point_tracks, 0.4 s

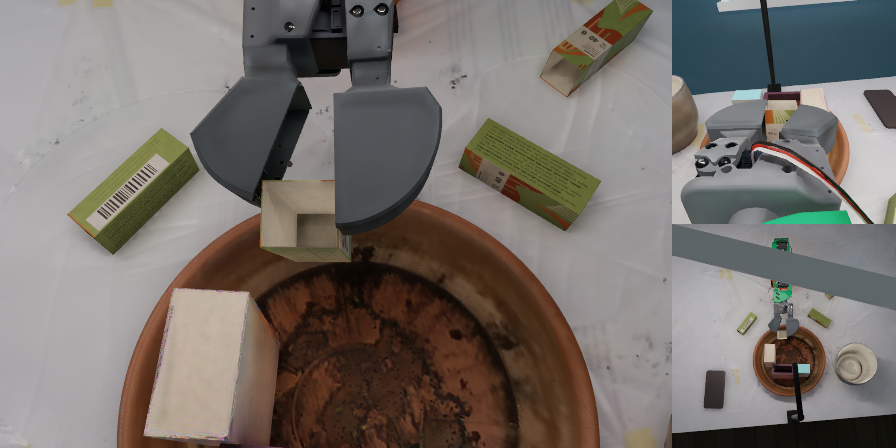R -16 -10 237, 0 99 -13, -100 1 9, 28. Camera 359, -3 -42 -91
0: (302.5, -50.8, 0.253)
1: (353.7, 200.6, 0.235)
2: (245.1, 201.9, 0.239)

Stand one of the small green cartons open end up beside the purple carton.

0: (347.2, 49.9, 0.283)
1: (414.2, 268.2, 0.244)
2: (331.4, 274.1, 0.241)
